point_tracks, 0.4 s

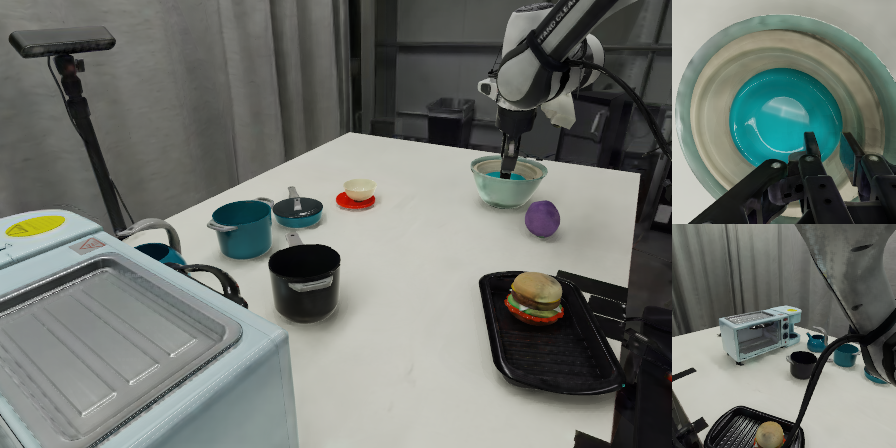R 378 -114 988, 10 76 64, -30 63 -71, 22. Camera 445, -3 -89 -45
0: (513.9, 123.9, 0.912)
1: (506.0, 167.7, 1.003)
2: (505.6, 178.1, 0.973)

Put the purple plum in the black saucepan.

0: (514.3, 123.4, 0.912)
1: (506.7, 165.3, 1.008)
2: (505.9, 178.0, 0.973)
